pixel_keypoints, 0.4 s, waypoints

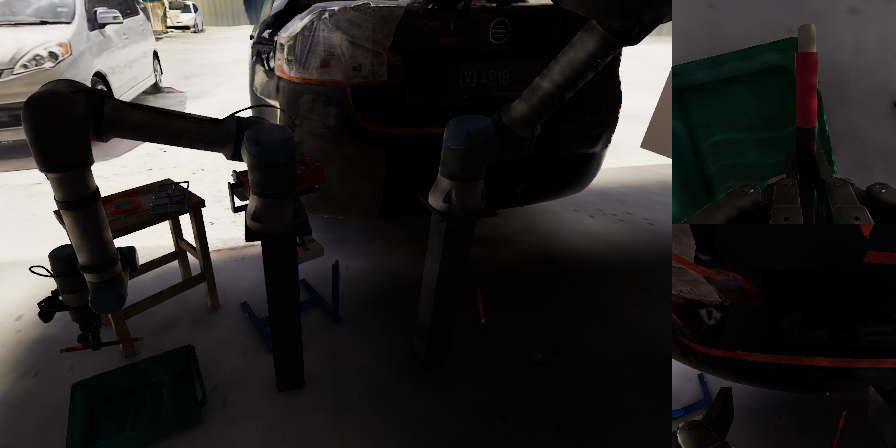R 321 -611 1218, -9 52 85, 98 -10 17, 88. L -690 347 1115, -5 88 48, -26 -47 84, 13. Camera 1096, 0 -87 -49

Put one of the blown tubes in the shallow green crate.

L280660522291701516291708528
